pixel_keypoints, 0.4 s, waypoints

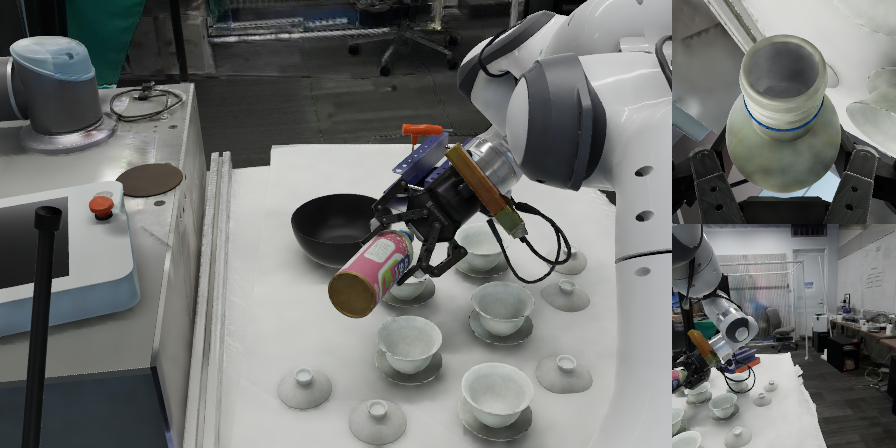R 63 52 1012, -74 65 -14, 66 75 0, 66. Camera 732, -4 -83 -55

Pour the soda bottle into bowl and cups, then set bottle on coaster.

R609472498535538499557576499
